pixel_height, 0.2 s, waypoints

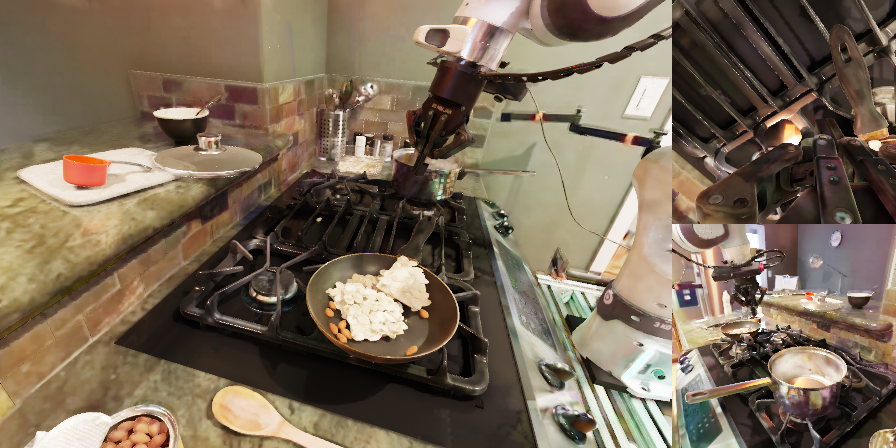R 154 174 536, -24 97 0, 57 14 -81, 4. Camera 387, 3 48 88, 100 -6 0

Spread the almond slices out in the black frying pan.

R406186201500495486498
